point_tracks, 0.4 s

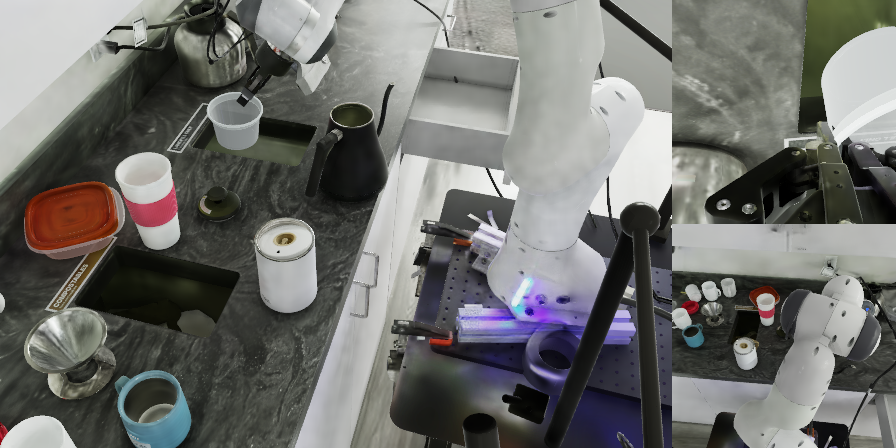R -200 -272 1381, -57 51 64, -27 62 -74, 5. Camera 830, 0 -71 -70
0: (271.9, 61.8, 1.304)
1: (246.4, 96.4, 1.390)
2: (242.0, 101.9, 1.372)

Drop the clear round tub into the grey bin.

0: (274.1, 65.0, 1.305)
1: (248.0, 100.4, 1.389)
2: (244.6, 104.7, 1.374)
